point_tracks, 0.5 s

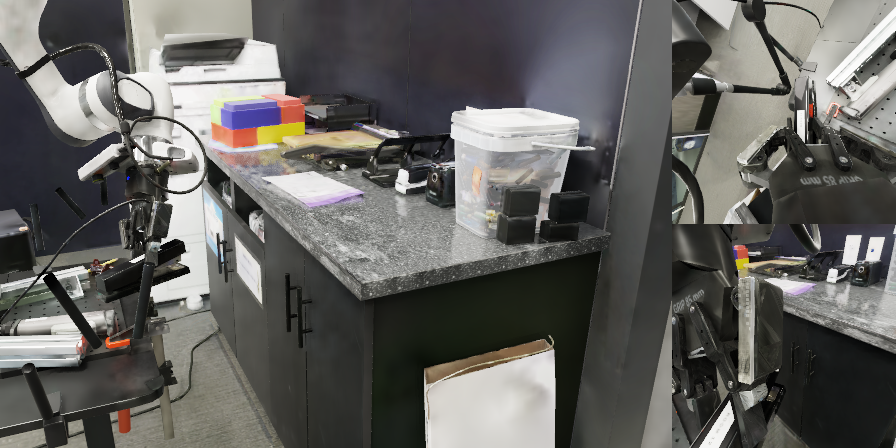R -325 66 1033, 6 95 -30, -69 25 67, 37. Camera 579, 0 -94 -34
0: (146.8, 196.2, 1.069)
1: (152.4, 259.1, 1.014)
2: (136.1, 266.2, 1.052)

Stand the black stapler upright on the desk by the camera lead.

0: (122.5, 221.5, 1.034)
1: (121.6, 290.4, 0.992)
2: (116.6, 292.5, 1.006)
